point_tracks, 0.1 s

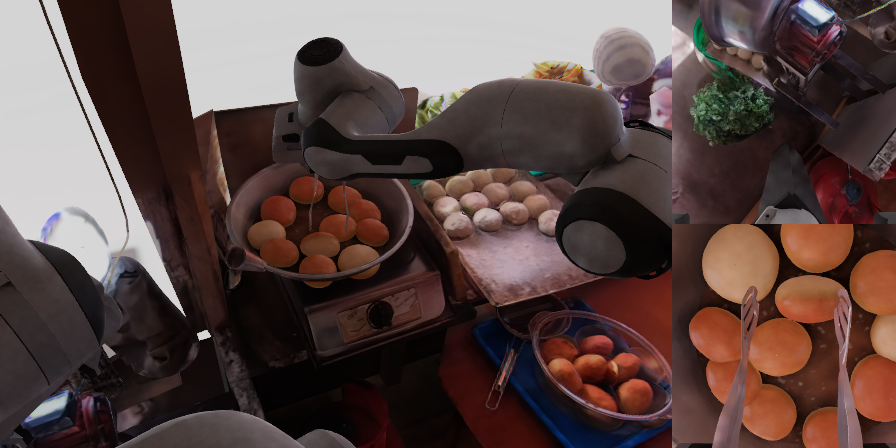R -11 -108 1100, 4 52 85, -100 3 3, 58. L -307 195 641, 1 74 68, 50 -59 64, 78. Camera 983, 0 -74 -67
0: (326.1, 124.4, 0.997)
1: (350.6, 166.1, 1.098)
2: (309.3, 167.6, 1.101)
10: (15.3, 335.4, 0.559)
11: (90.6, 368.6, 0.672)
12: (18.7, 438.7, 0.609)

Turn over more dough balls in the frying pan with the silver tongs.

0: (322.5, 118.2, 1.023)
1: (343.5, 164.2, 1.121)
2: (303.3, 164.9, 1.119)
10: (15.2, 335.4, 0.559)
11: (90.5, 368.6, 0.672)
12: (18.6, 438.7, 0.609)
